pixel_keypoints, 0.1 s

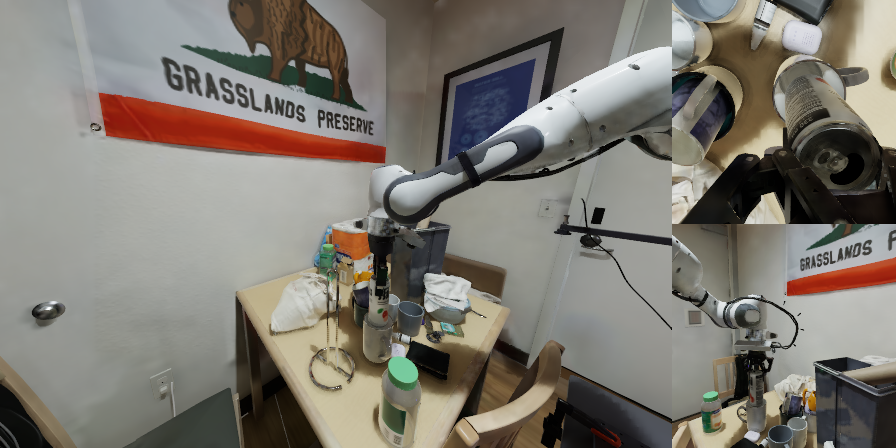R 125 189 574, -1 98 19, -12 19 -97, 50. Camera 533, 1 -98 -21

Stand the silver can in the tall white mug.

R545553508542600502543619518
